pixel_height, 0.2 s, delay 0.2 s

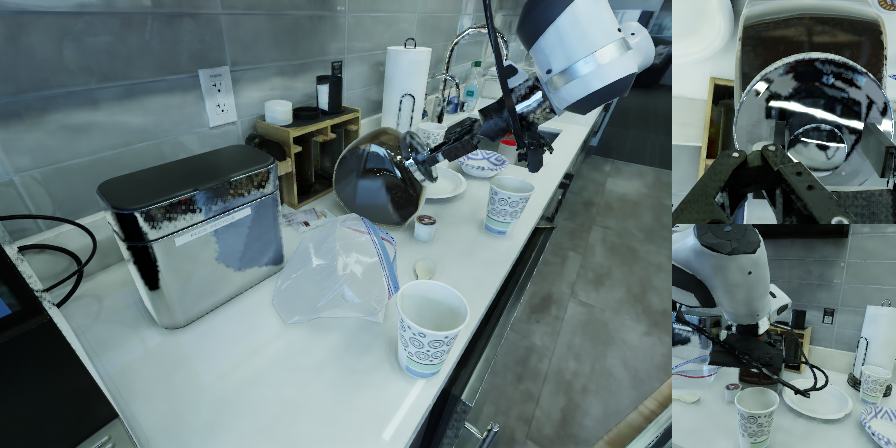R 207 251 653, -71 64 31, -39 0 -92, 59. Camera 413, 0 54 84, 100 -1 0

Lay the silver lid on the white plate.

R432152168501500502501
